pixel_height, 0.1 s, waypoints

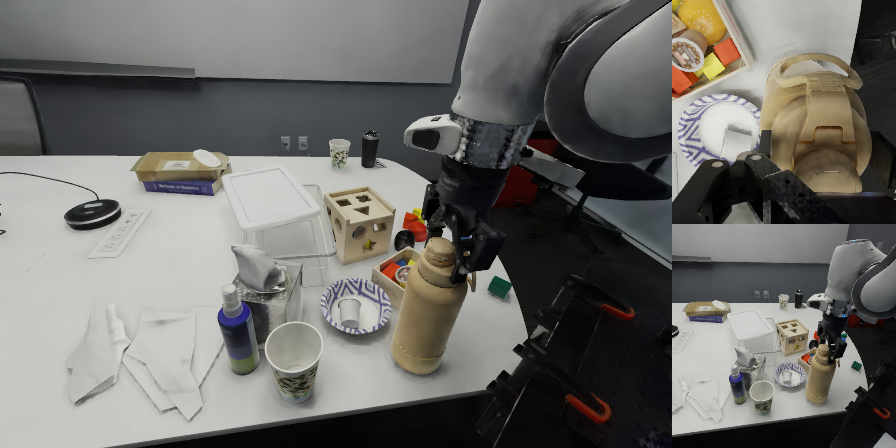R 175 297 346, 0 100 0, 25 0 -97, 70. Camera 530, 2 56 83, 100 -4 0

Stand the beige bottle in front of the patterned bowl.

R445262233500500500460
